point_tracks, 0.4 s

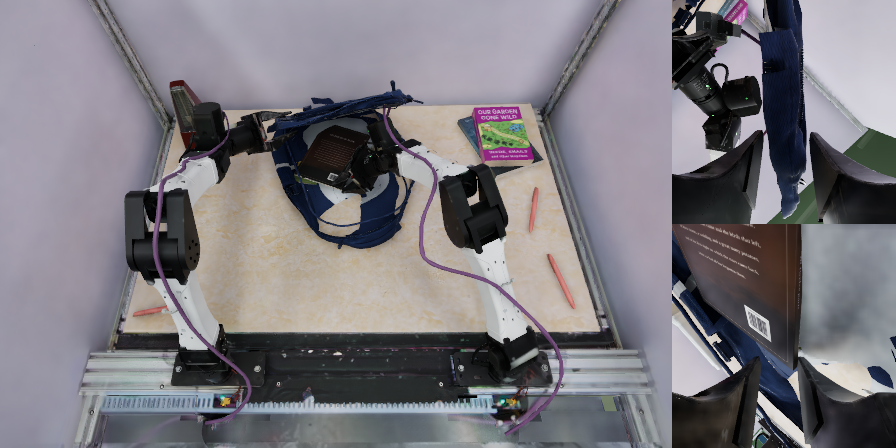R 16 -108 1106, -59 12 80, 68 61 41, 31. L -113 -232 953, 76 -41 50, -28 -91 -31, 40. Camera 956, -3 -48 -88
0: (371.3, 174.4, 1.010)
1: (335.6, 177.9, 1.096)
2: (348.3, 190.2, 1.117)
10: (242.2, 140.0, 0.893)
11: (283.4, 111.5, 0.944)
12: (291.5, 136.8, 0.963)

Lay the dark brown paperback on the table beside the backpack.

0: (370.3, 172.7, 1.009)
1: (334.0, 175.0, 1.093)
2: (347.0, 187.6, 1.115)
10: (242.3, 139.9, 0.893)
11: (285.2, 116.8, 0.948)
12: (289.9, 131.6, 0.959)
